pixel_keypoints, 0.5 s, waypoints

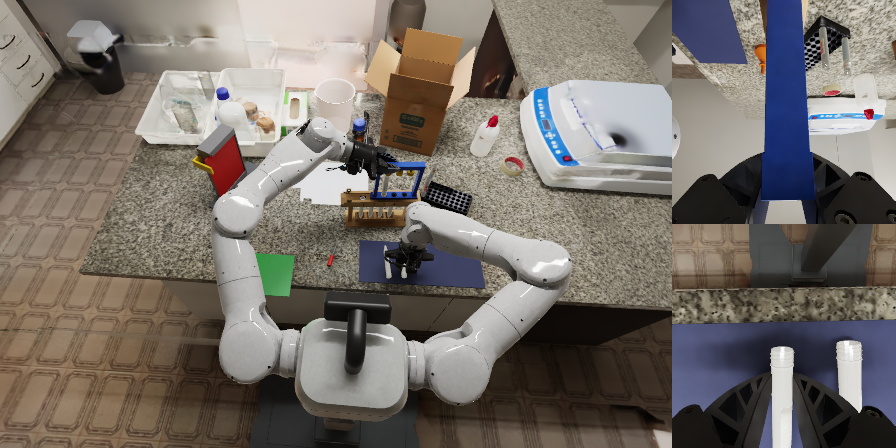R 225 143 1172, -2 61 79, -100 -7 3, 15. L 181 -171 1052, 90 22 38, -2 -84 53, 20. Camera 1079, 1 -54 -84

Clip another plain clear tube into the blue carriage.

R578525455573549468566549467 L526396500560410495562418505
